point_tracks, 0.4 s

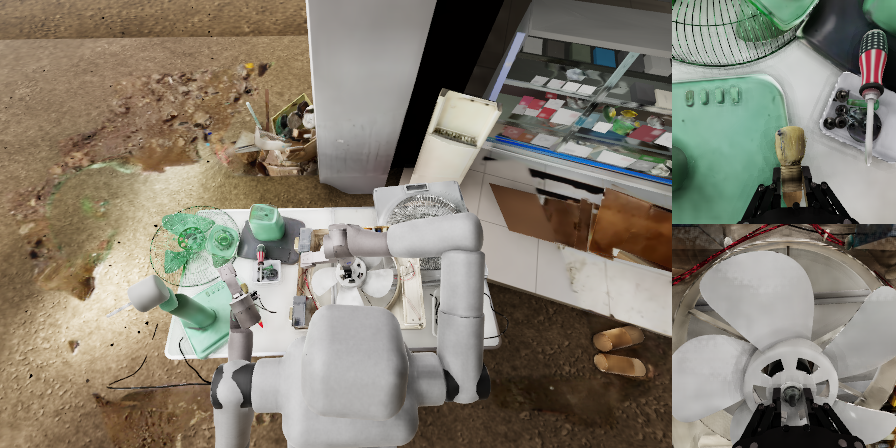R 50 160 1080, 16 40 90, 2 -91 41, 23. L -326 269 1141, -22 5 97, 86 -46 22, 23. Camera 1195, 0 -46 -89
0: (346.0, 259.8, 0.972)
1: (350.5, 276.3, 1.071)
2: (350.5, 264.1, 1.089)
10: (245.3, 303.8, 1.024)
11: (252.6, 294.2, 1.146)
12: (241.9, 300.2, 1.136)

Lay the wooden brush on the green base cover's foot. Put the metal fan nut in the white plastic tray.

0: (346.2, 259.5, 0.972)
1: (351.5, 272.6, 1.076)
2: (350.1, 267.2, 1.084)
10: (230.5, 299.8, 1.032)
11: (236.8, 291.8, 1.152)
12: (229.7, 295.5, 1.145)
